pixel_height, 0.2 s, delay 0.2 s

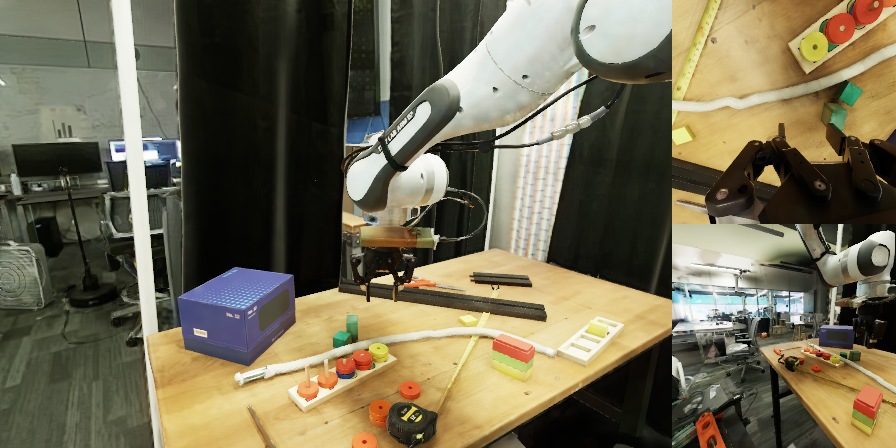R 90 352 766, -3 100 2, -100 -3 -2, 51. Camera 448, -1 24 97, 100 3 0

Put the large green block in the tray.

R362301085496510498499
